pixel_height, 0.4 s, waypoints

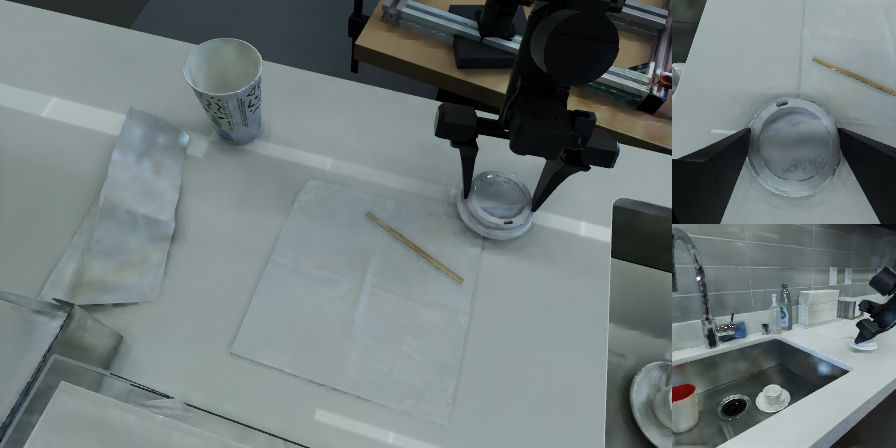R 201 480 287, -12 81 -57, -98 0 21, 73. Camera 516, 1 89 46, 100 -2 0

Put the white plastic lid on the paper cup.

R508186055500500500497
